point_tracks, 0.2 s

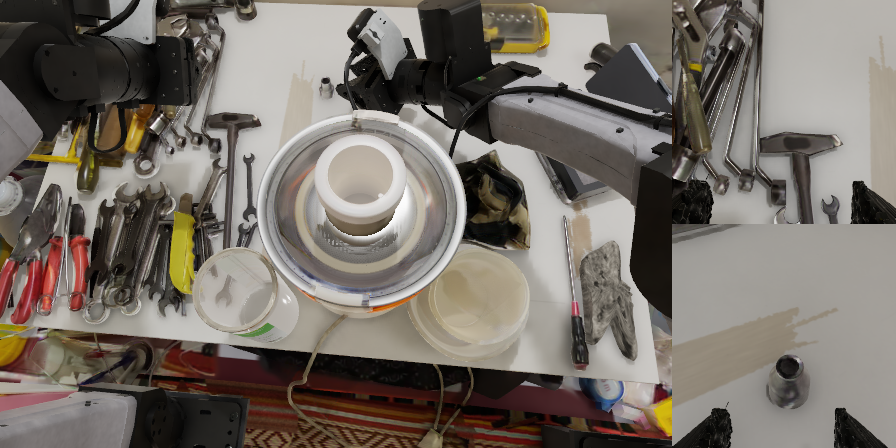R 22 -214 641, -73 -23 64, 50 -82 28, 42. L -195 -183 511, 9 -33 94, 99 7 -8, 56. Camera 600, -4 -33 -94
0: (419.2, 82.3, 0.564)
1: (340.3, 96.0, 0.632)
2: (360.6, 66.3, 0.649)
10: (114.7, 70.5, 0.399)
11: (203.8, 72.3, 0.508)
12: (142.4, 69.6, 0.514)

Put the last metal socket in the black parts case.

0: (416.1, 75.7, 0.561)
1: (335.5, 86.7, 0.625)
2: (356.5, 55.7, 0.642)
10: (114.7, 70.4, 0.398)
11: (204.1, 72.2, 0.508)
12: (142.2, 69.5, 0.514)
